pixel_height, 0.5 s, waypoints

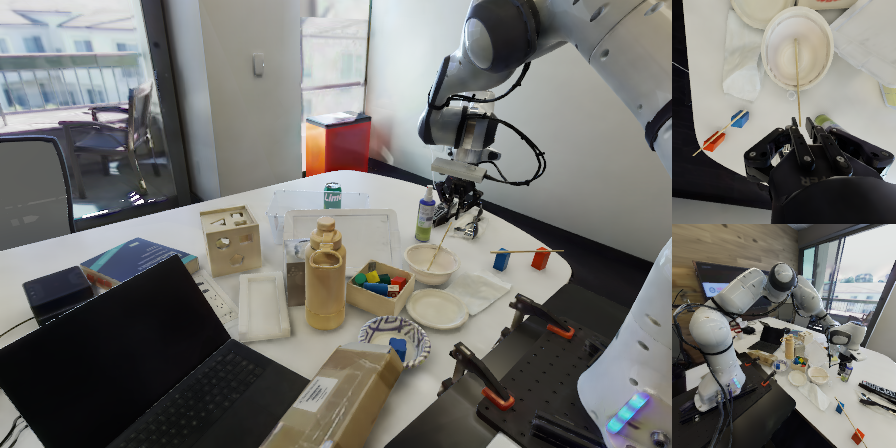R 356 487 985, -2 100 -1, -82 -1 57, 21. Camera 632, 1 47 88, 100 -3 0

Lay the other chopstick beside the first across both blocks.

R449218128501495497501
